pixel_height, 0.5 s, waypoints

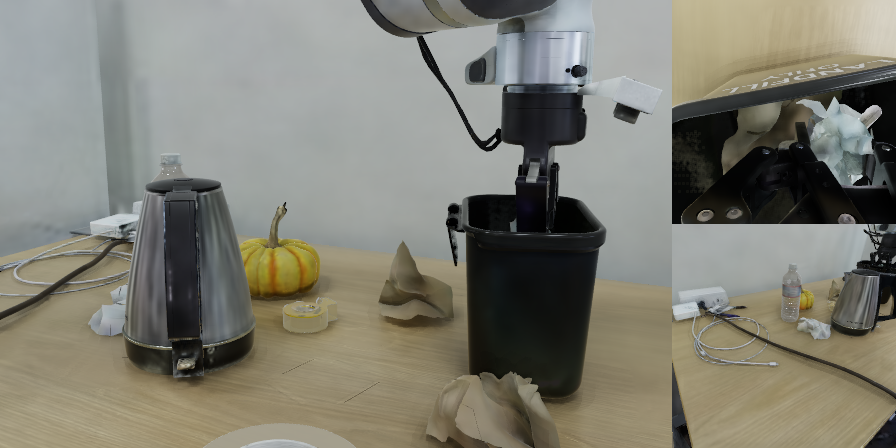R 198 184 672, 2 100 -3, -37 -2 -93, 36. Camera 304, 0 22 98, 100 0 0

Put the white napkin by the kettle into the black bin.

R533287089503498502464
